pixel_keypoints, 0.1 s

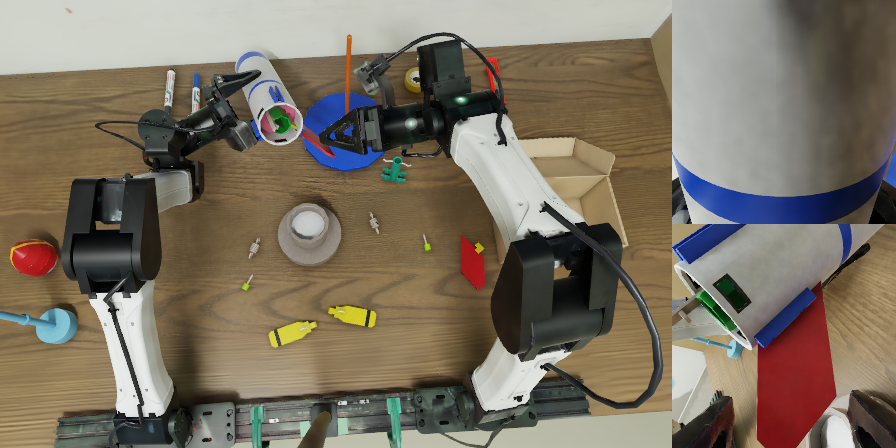R -1 -140 690, -91 6 40, 37 -25 89, 53. L -125 -227 767, 88 -48 2, 35 66 66, 69. Camera 835, 0 -34 -94

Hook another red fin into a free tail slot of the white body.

R579348495495368499511363493 L369355500435324483423289518
